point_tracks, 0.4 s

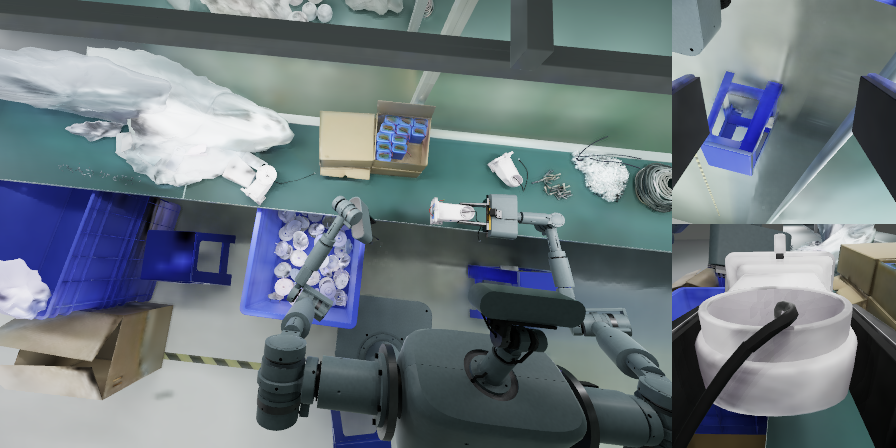R 457 -38 998, -99 -8 15, 11 -98 18, 57. L 151 28 1121, 46 30 84, -8 -92 38, 69. Camera 1560, 0 -17 -99
0: (497.8, 216.0, 0.980)
1: (462.0, 223.8, 0.991)
2: (462.5, 203.1, 1.005)
10: (362.0, 221.9, 1.021)
11: (371.8, 220.9, 1.138)
12: (374.7, 241.2, 1.104)

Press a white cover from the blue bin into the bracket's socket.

0: (498.4, 215.4, 0.978)
1: (462.6, 217.5, 0.993)
2: (462.9, 207.7, 0.999)
10: (325.5, 255.7, 1.110)
11: (328.9, 257.9, 1.235)
12: (334.6, 275.4, 1.188)
